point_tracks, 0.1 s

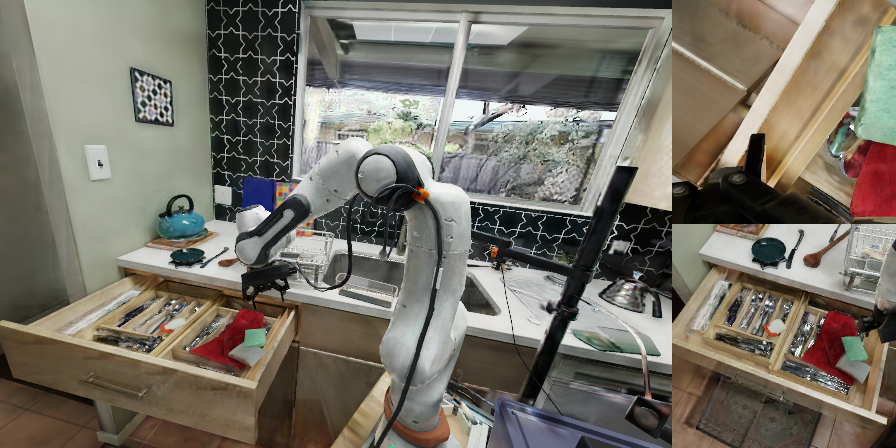R -227 276 846, 8 94 34, -93 19 -30, 88. Camera 529, 10 -95 -29
0: (263.0, 274.5, 0.805)
1: (285.3, 300.4, 0.862)
2: (253.1, 309.8, 0.829)

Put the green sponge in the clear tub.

0: (253.7, 280.5, 0.813)
1: (276.9, 306.5, 0.865)
2: (244.5, 315.5, 0.837)
